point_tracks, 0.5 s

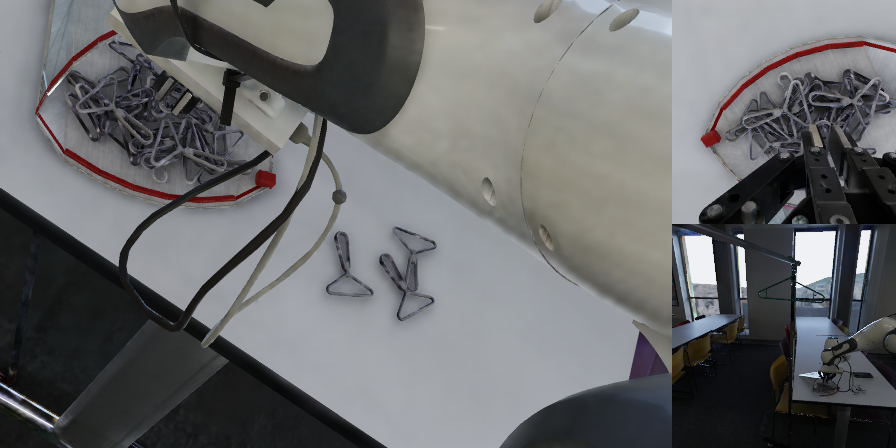R -127 -104 800, -48 37 79, -77 -60 -19, 12. Camera 696, 47 -44 -76
0: (237.2, 12.3, 0.705)
1: (192.7, 105.8, 0.804)
2: (160.0, 80.3, 0.797)

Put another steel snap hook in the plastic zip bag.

0: (222.9, 10.7, 0.740)
1: (177.4, 94.9, 0.838)
2: (157.5, 80.5, 0.834)
